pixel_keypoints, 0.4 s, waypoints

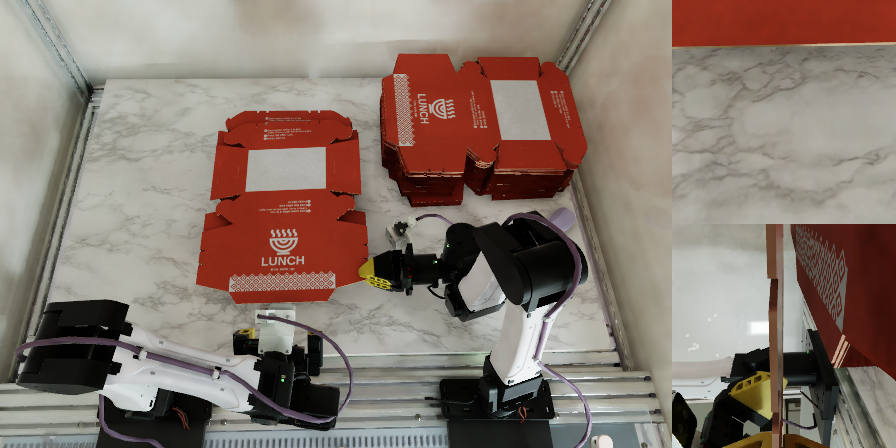R 53 91 932, -100 6 3, 6 47 88, 1. L -96 195 883, 0 -34 94, 100 2 1, 93. Camera 967, 2 -46 -89

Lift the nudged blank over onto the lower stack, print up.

R593572516529570510530581524 L438728500478665500414664500
